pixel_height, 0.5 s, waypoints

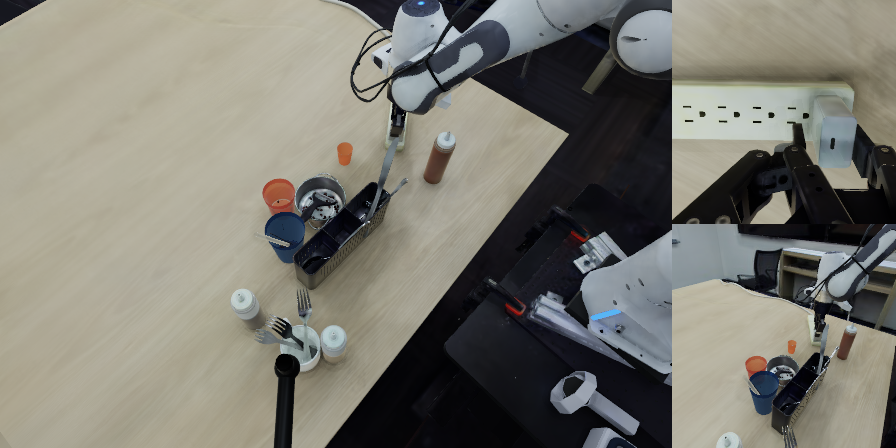R 154 858 709, -1 100 1, -14 1 -99, 36. Camera 921, 0 89 45, 100 0 0

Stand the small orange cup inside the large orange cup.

R385117131502448501501
